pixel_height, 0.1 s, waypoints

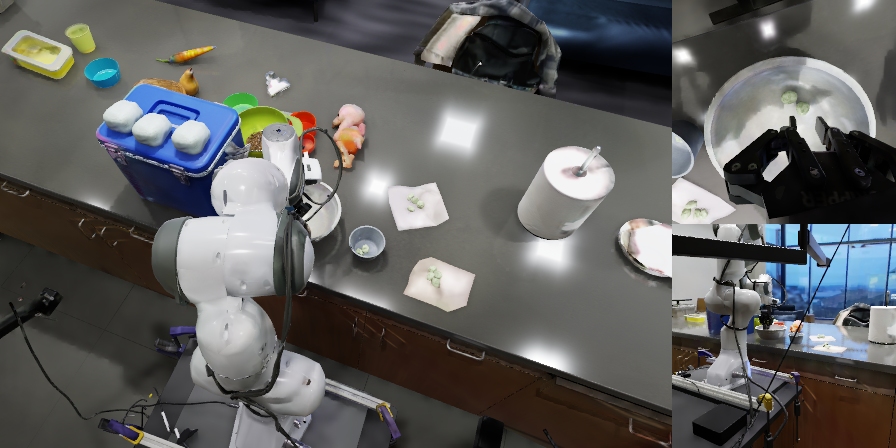R -125 1074 680, 0 100 1, -81 -1 59, 33. Camera 1141, 0 86 52, 100 0 0

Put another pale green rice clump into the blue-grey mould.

R292214066499500499501
